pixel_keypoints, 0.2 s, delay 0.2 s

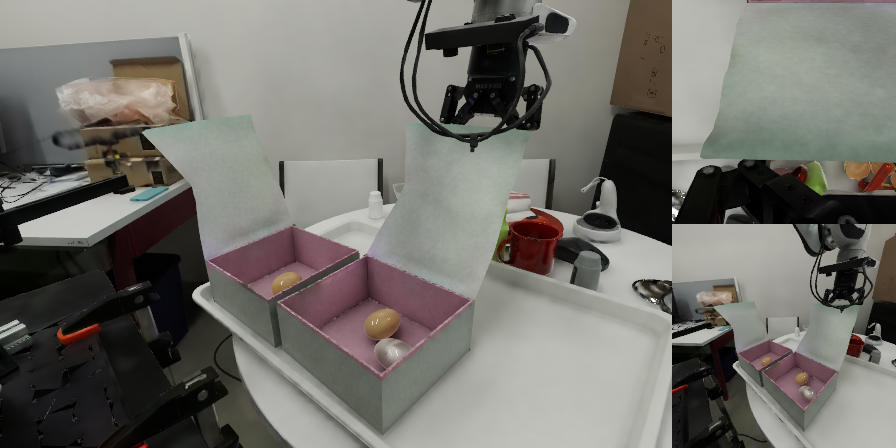R 223 -103 572, -7 96 29, -67 -26 70, 82. Camera 390, -6 -92 -39

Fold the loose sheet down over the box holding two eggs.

R630242386653389389586377407
